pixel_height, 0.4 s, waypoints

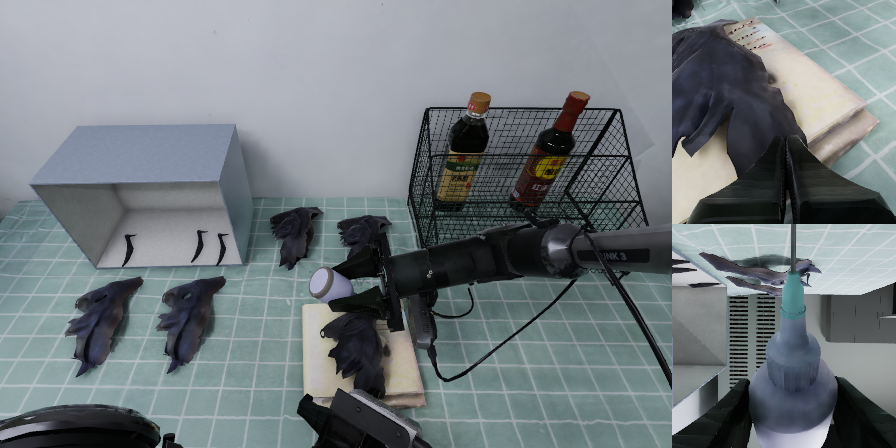R 7 420 277, -95 29 -4, 6 4 -100, 43. L 53 529 169, 45 51 74, 86 -2 -51, 0. Camera 561, 1 72 69, 100 -1 0

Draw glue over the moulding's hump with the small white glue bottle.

R368293134581470447494 L349392076497498503500
